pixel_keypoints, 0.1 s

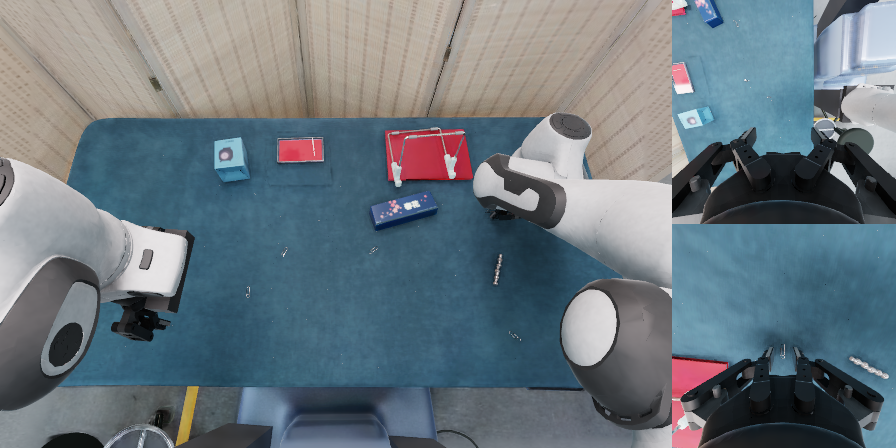R 399 -42 925, 0 39 92, 14 91 -38, 30. L -249 101 549, 1 37 93, -8 93 -37, 85. Camera 866, 0 -38 -92

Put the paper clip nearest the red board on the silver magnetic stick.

R678440502654459503661490500
